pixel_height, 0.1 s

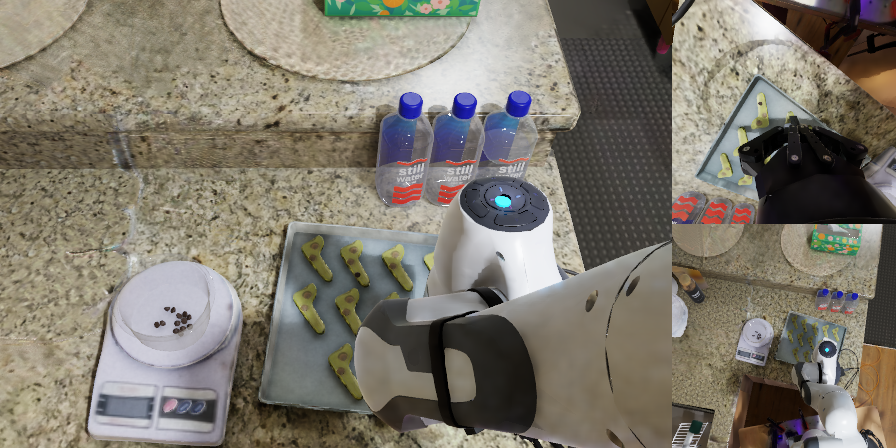R 139 788 352, 1 100 -1, -88 0 -48, 0. Camera 812, 2 80 60, 100 -2 0

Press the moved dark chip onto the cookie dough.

R442394014501500500500
